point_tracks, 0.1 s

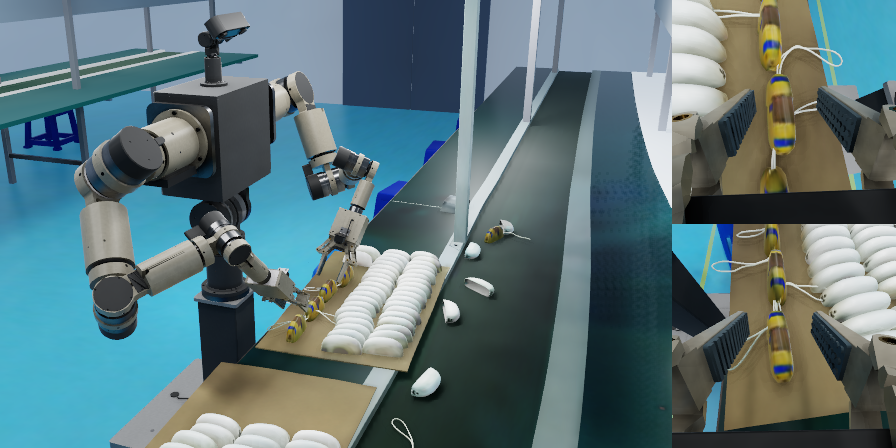R -100 193 1750, 32 44 84, 92 8 -39, 52. L -18 137 1960, -38 91 -19, -90 -31 31, 52. Camera 861, 0 -94 -34
0: (274.2, 286.9, 1.649)
1: (280.5, 303.4, 1.764)
2: (307.5, 307.2, 1.736)
10: (346.1, 234.4, 1.982)
11: (317.2, 270.9, 1.970)
12: (341.3, 279.9, 1.949)

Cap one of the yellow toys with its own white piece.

0: (274.0, 283.0, 1.646)
1: (280.4, 299.8, 1.761)
2: (307.4, 303.5, 1.732)
10: (346.1, 231.4, 1.979)
11: (317.0, 267.8, 1.968)
12: (341.4, 276.9, 1.946)
